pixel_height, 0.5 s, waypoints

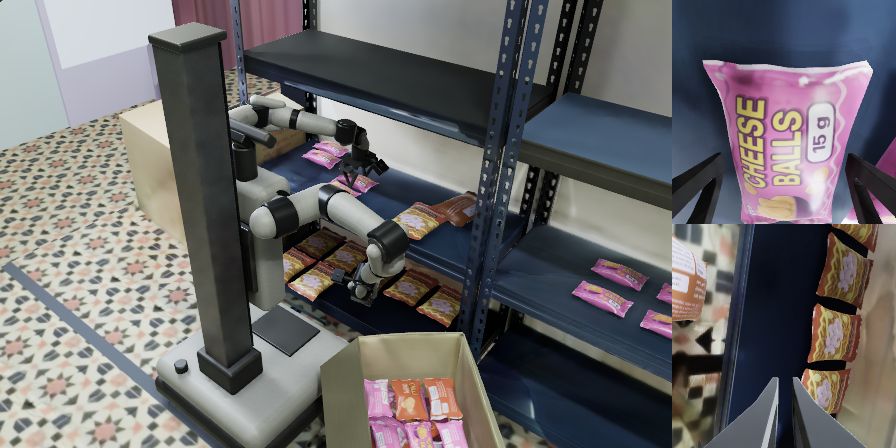R 96 1227 1416, 5 77 63, 37 -60 70, 8. L 74 1003 1735, -4 99 10, -66 5 -75, 77. Camera 1592, 0 56 83, 100 0 0

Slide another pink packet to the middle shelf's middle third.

R366292365500500500499 L348158635516503500425
